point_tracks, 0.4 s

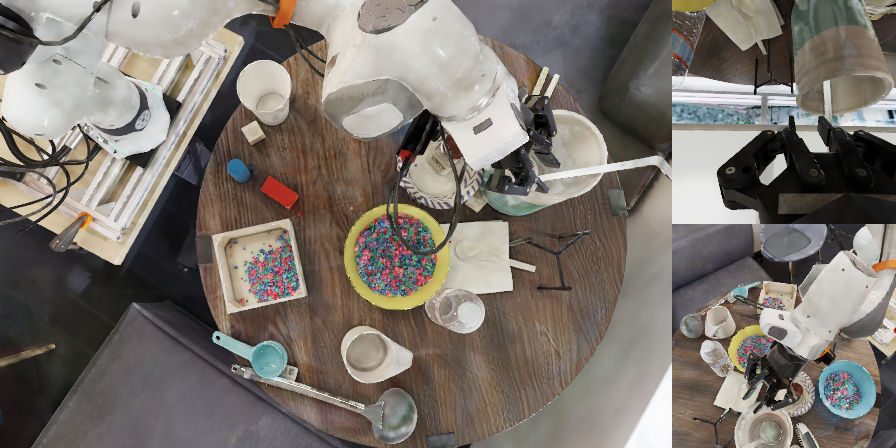R 278 -67 691, 66 40 64, 45 -89 9, 31. Camera 919, 0 -11 -99
0: (502.8, 127.7, 0.615)
1: (536.0, 190.9, 0.689)
2: (551.5, 157.5, 0.694)

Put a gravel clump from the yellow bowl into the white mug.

0: (408.9, 205.8, 0.664)
1: (442.1, 251.7, 0.749)
2: (454.9, 220.3, 0.755)
